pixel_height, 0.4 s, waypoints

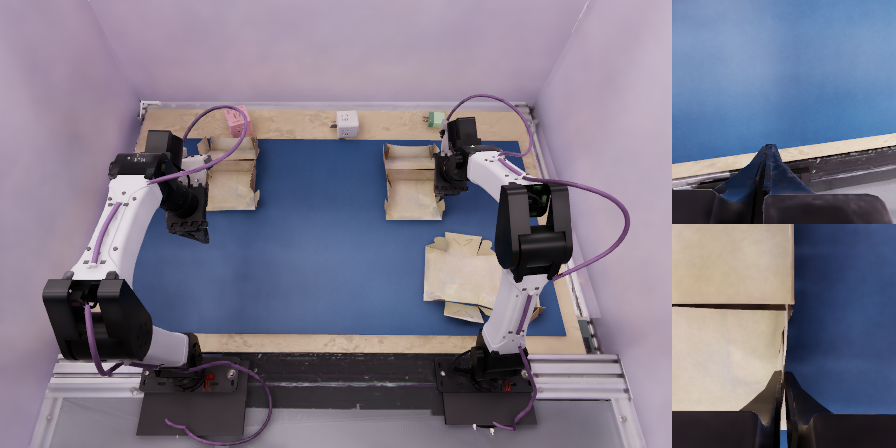R 264 919 604, -6 89 46, 100 7 -1, 2. L -269 800 415, 17 97 20, 99 -17 -1, 0. Camera 959, 0 88 48, 100 0 0

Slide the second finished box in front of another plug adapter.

R468177038501497502498 L205235160499499500500
